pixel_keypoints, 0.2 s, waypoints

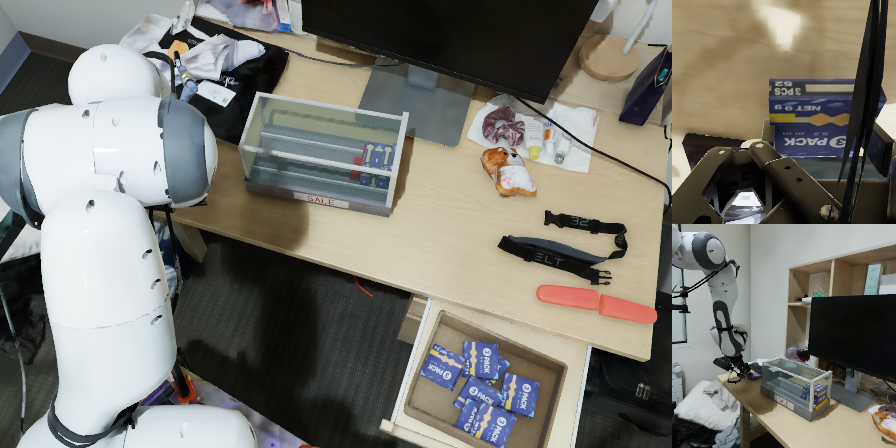R -354 -145 1251, 7 -9 99, -99 -14 6, 65. Camera 1122, 0 -43 -90

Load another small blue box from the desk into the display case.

R316398497354405497319398497
